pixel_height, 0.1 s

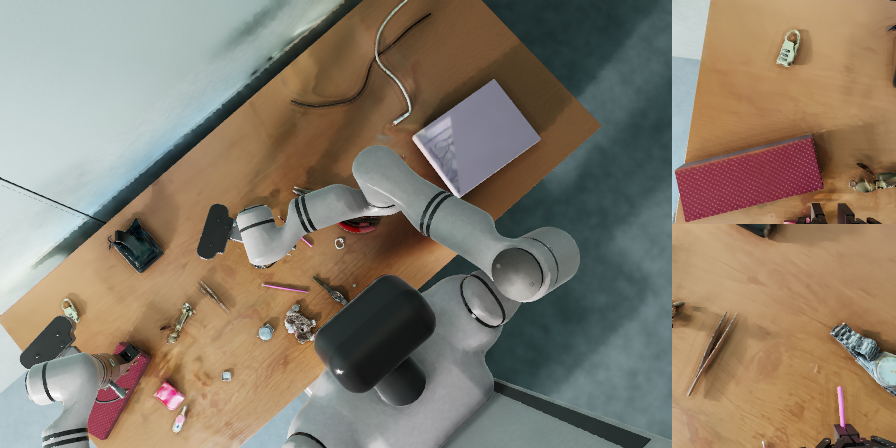R -149 1383 149, -8 100 2, 26 0 97, 3. L -389 1291 -79, -1 100 0, 67 0 74, 18. Camera 1419, 0 99 14, 100 0 0

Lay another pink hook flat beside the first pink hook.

R265247037500492500497 L127365128500500500501
